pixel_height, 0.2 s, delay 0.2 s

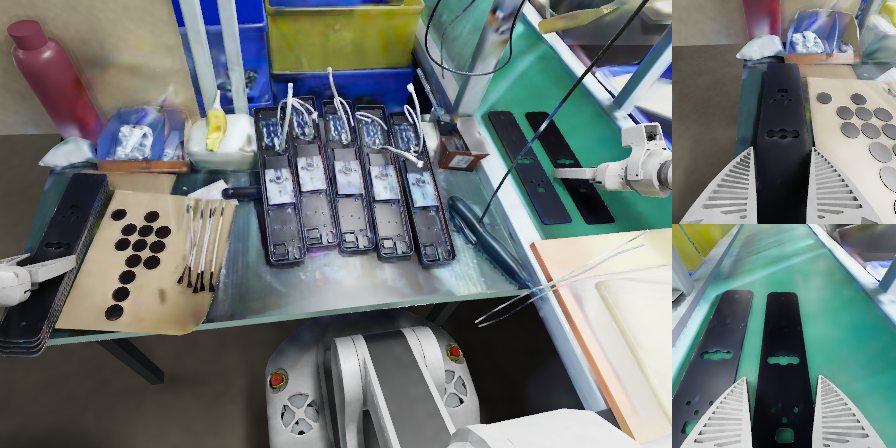R 633 688 652, -8 74 67, 99 -2 14, 88. L -486 692 363, 0 74 67, 100 0 1, 70. Camera 706, 6 82 56, 100 -7 0

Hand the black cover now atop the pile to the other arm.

R581166038500500500501 L042256034500500499460
